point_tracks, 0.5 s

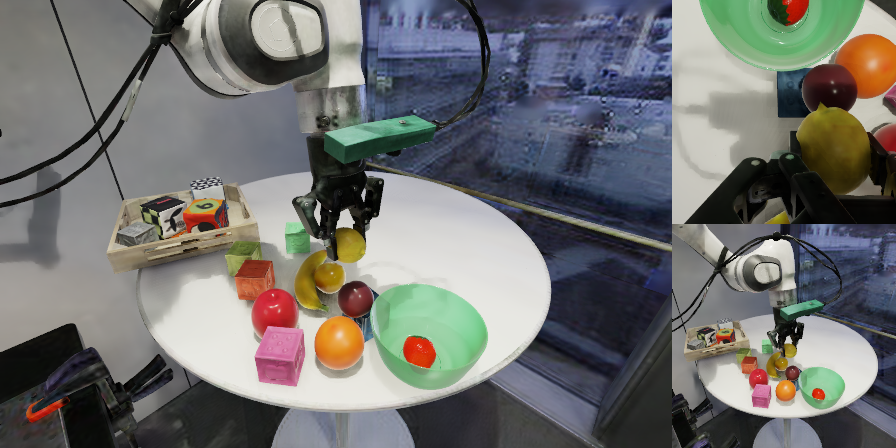R 16 34 467, 11 92 38, -83 29 -48, 48. Camera 400, -1 -88 -48
0: (338.1, 166.8, 0.422)
1: (364.5, 239.8, 0.483)
2: (327.4, 254.9, 0.451)

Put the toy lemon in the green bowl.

0: (389.3, 171.4, 0.378)
1: (405.4, 258.8, 0.420)
2: (390.9, 266.1, 0.406)
